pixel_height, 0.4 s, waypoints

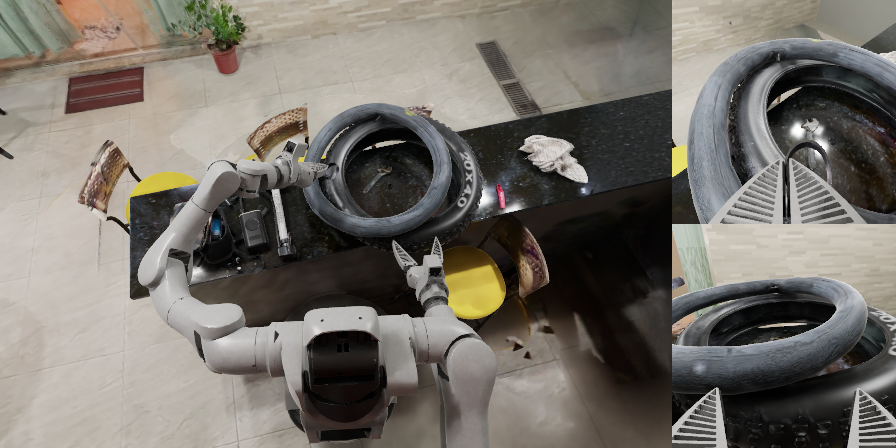R 238 1083 493, -7 39 92, 100 0 8, 118. L -44 1024 731, 54 64 55, 79 -17 -58, 3. Camera 1231, 0 89 46, 100 1 0

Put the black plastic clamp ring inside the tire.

L361179123491514518497
